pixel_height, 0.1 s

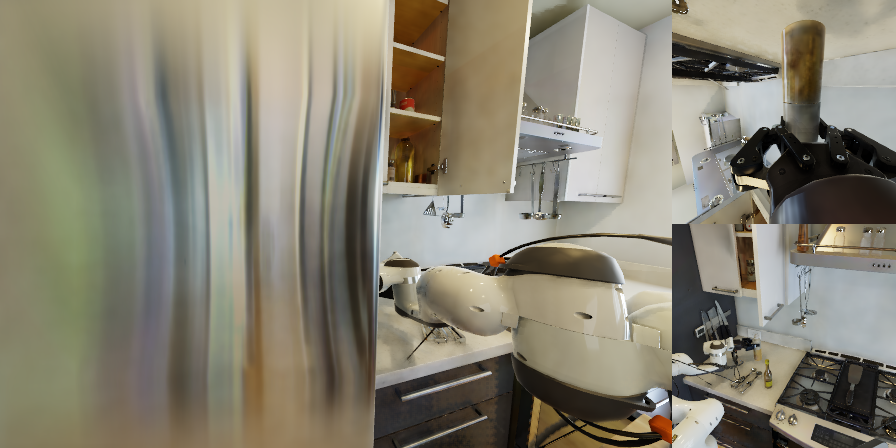R 280 270 930, 46 11 88, -89 2 46, 55. Camera 444, 0 9 100, 100 -2 0

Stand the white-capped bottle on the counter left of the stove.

R396270156503499501460
